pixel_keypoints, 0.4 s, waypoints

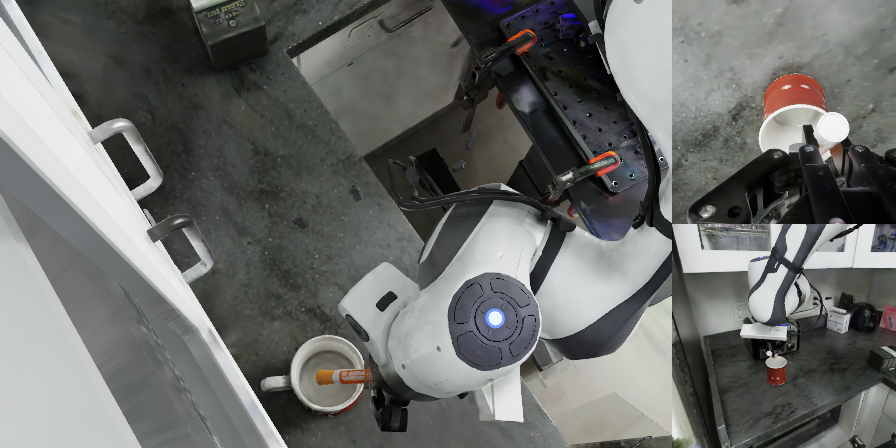R 44 170 880, -19 29 94, -3 95 -30, 17. Camera 1056, 0 -30 -95

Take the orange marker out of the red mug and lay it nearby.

R571693490540700488540727494
